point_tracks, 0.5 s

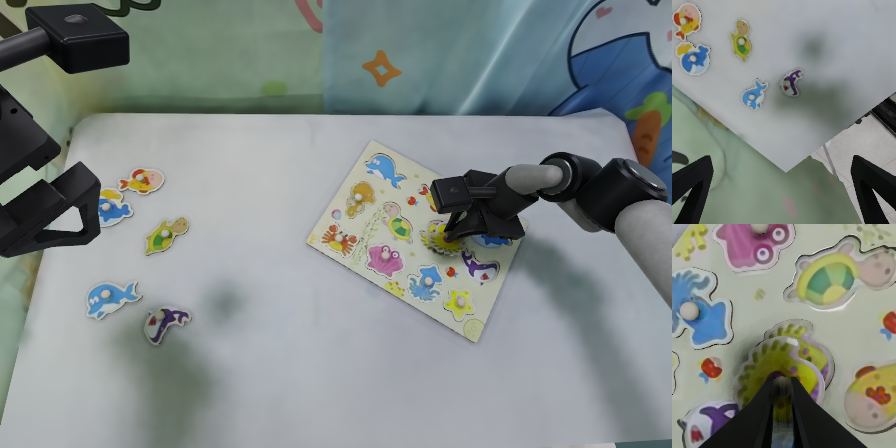R 182 13 628, -45 48 75, -17 -87 45, 11. L -220 -22 310, -3 39 92, 75 62 -23, 89. Camera 607, 6 -38 -93
0: (514.1, 190.1, 0.538)
1: (456.5, 241.1, 0.621)
2: (450.4, 223.6, 0.635)
10: (-104.5, 83.7, 0.199)
11: (91.4, 239.5, 0.297)
12: (7.4, 153.8, 0.323)

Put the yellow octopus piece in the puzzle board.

0: (508.5, 191.2, 0.540)
1: (450.3, 237.0, 0.627)
2: (446.9, 225.6, 0.636)
